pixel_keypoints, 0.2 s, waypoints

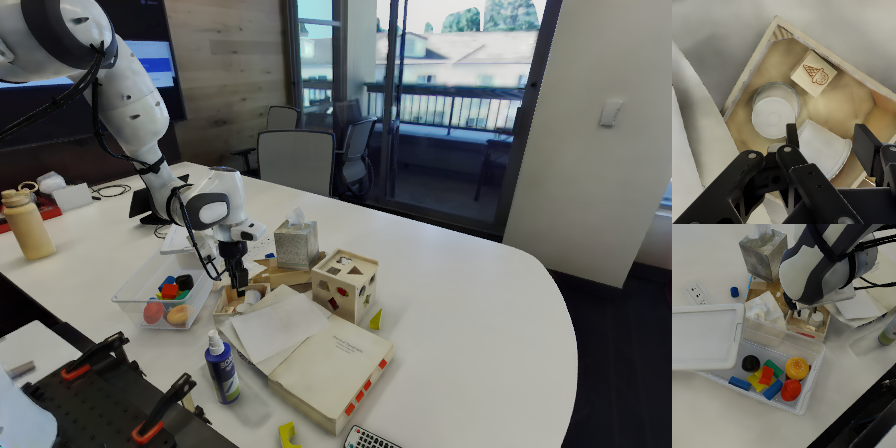R -274 182 945, -2 92 40, -55 -34 77, 45. Camera 666, -1 -89 -45

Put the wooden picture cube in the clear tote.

R396540482393609471400587491
